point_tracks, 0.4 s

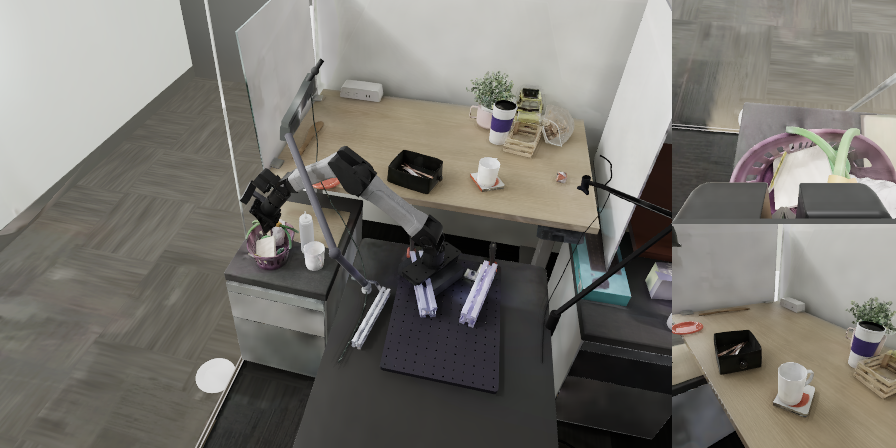R -242 24 1801, -55 55 62, 19 -65 74, 0. Camera 1354, -1 -76 -66
0: (283.5, 211.3, 1.726)
1: (265.8, 232.7, 1.793)
2: (267.5, 228.9, 1.808)

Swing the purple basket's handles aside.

0: (283.1, 216.1, 1.738)
1: (265.6, 237.2, 1.805)
2: (267.3, 233.4, 1.820)
